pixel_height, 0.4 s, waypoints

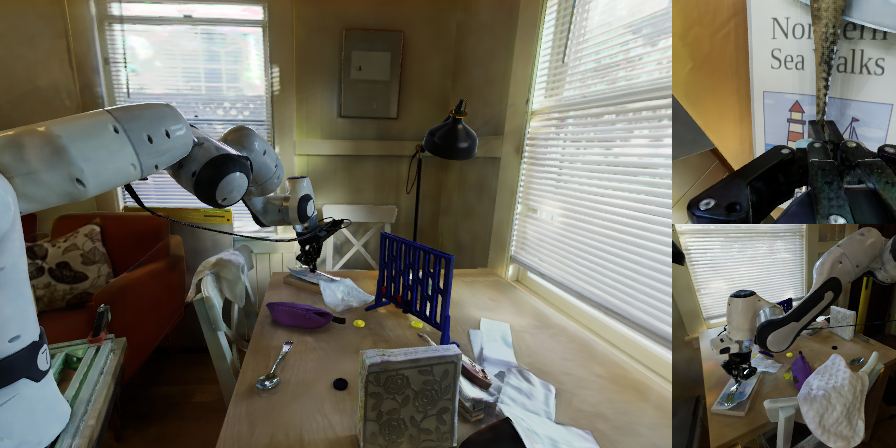R -76 424 1115, 14 97 21, -53 25 -81, 7. Camera 484, 0 22 97, 100 -1 0

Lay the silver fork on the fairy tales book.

R316270052501502500493
